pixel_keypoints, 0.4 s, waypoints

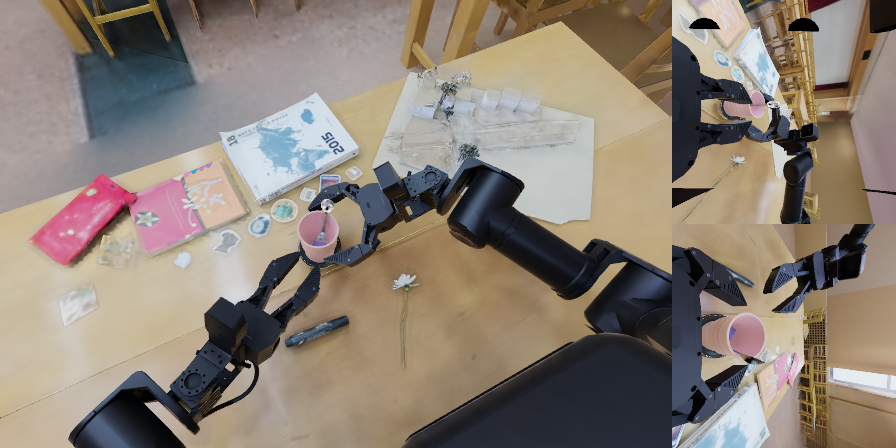R -49 29 708, -88 41 25, -29 -87 41, 107. L -55 73 623, 48 -60 64, 86 48 -18, 34. Camera 741, 0 -43 -90

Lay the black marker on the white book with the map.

R572463442515537436508450471 L430657473489632506468593514
